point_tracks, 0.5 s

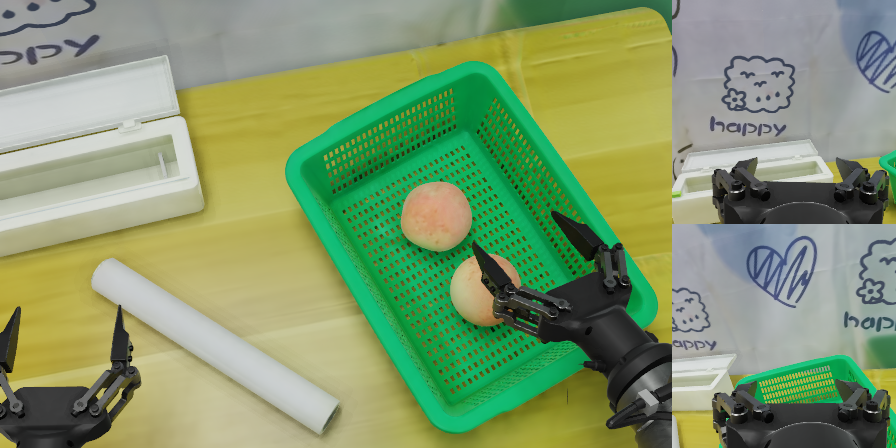R 167 7 927, -47 -65 60, 88 -33 34, 89. L -236 78 884, -2 -81 59, 100 -2 2, 89. Camera 1091, 0 -37 -93
0: (597.5, 323.5, 0.855)
1: (466.9, 251.7, 0.909)
2: (564.1, 212.9, 0.945)
10: (49.5, 439.3, 0.814)
11: (131.3, 311.2, 0.885)
12: (6.9, 313.4, 0.883)

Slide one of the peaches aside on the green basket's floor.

0: (617.7, 276.5, 0.830)
1: (485.3, 234.0, 0.912)
2: (585.6, 205.8, 0.947)
